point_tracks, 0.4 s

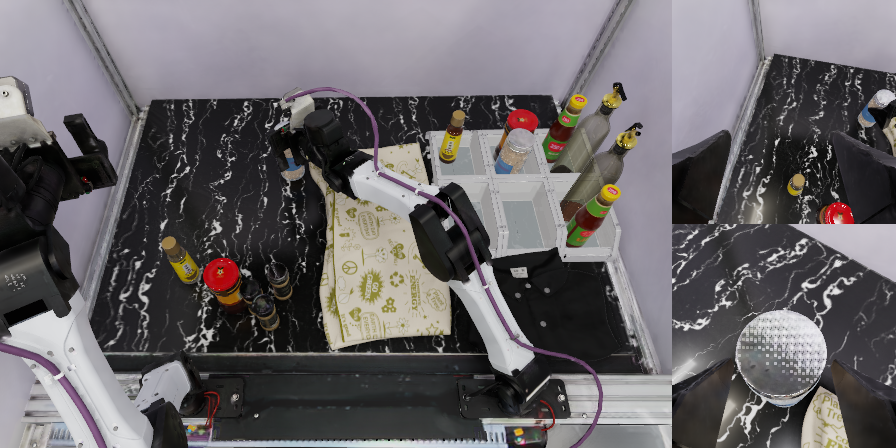R -106 -187 1079, -59 -47 65, 78 -55 31, 83. L -361 -97 637, -20 -72 66, 98 -20 8, 86. Camera 953, -2 -51 -86
0: (319.5, 161.7, 1.000)
1: (270.4, 152.8, 1.063)
2: (307.4, 130.0, 1.095)
10: (47.2, 214.5, 0.558)
11: (105.8, 143.7, 0.642)
12: (24.0, 158.3, 0.633)

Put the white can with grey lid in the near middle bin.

0: (315.5, 160.7, 1.011)
1: (266.6, 150.4, 1.071)
2: (303.4, 127.8, 1.103)
10: (47.2, 214.3, 0.558)
11: (105.9, 143.5, 0.642)
12: (24.2, 158.0, 0.633)
